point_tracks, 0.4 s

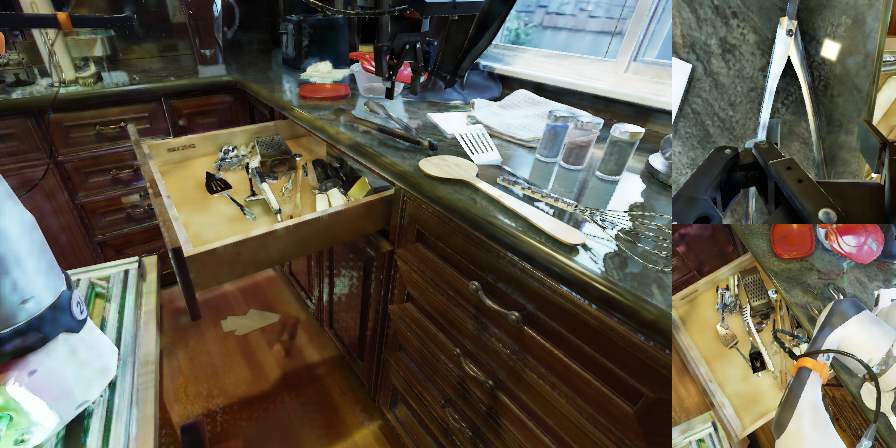R 135 -267 748, 1 83 55, -86 29 -43, 56. Camera 293, 0 -83 -55
0: (408.3, 26.9, 0.681)
1: (416.4, 90.9, 0.764)
2: (387.3, 96.0, 0.731)

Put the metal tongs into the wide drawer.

0: (410.4, 29.5, 0.700)
1: (417.9, 91.8, 0.782)
2: (389.6, 96.5, 0.750)
